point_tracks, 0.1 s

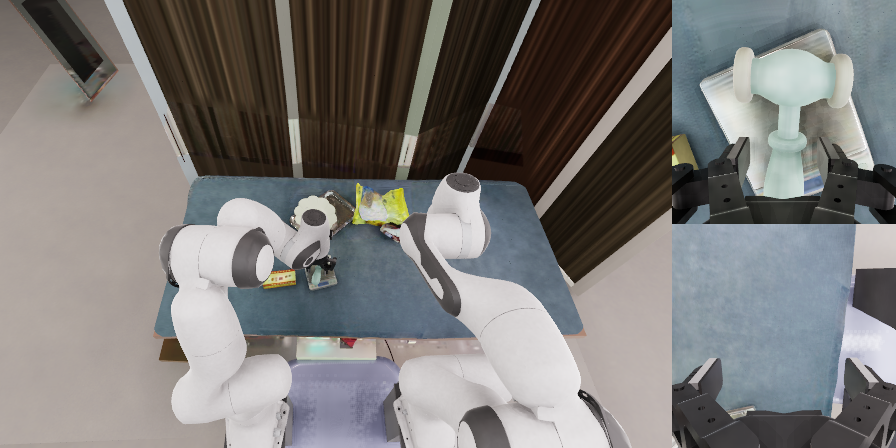R 257 94 1039, -3 56 83, 4 83 -56, 85. L -67 166 1318, -2 56 83, 99 11 -6, 48. Camera 1224, 1 -57 -82
0: (437.3, 234.6, 0.940)
1: (423.3, 241.4, 1.068)
2: (429.8, 273.9, 1.010)
10: (316.4, 253.4, 1.219)
11: (326.6, 271.1, 1.316)
12: (308.0, 268.9, 1.320)

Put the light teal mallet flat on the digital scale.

10: (316.1, 249.5, 1.201)
11: (328.8, 268.1, 1.297)
12: (305.3, 265.3, 1.302)
